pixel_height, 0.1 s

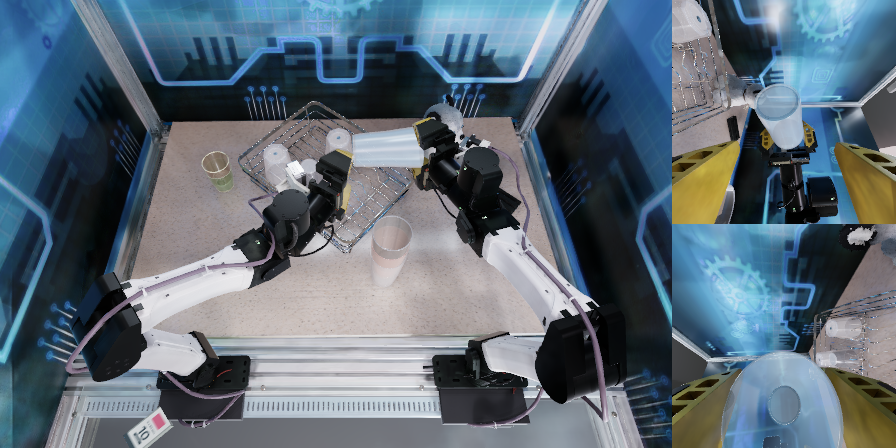R 158 636 568, -46 10 88, 8 99 -7, 80. L 16 631 484, 56 4 83, 4 -100 2, 92. Camera 961, -1 86 51, 100 1 0

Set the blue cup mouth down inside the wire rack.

R416134343509497509489 L347163355502495491501
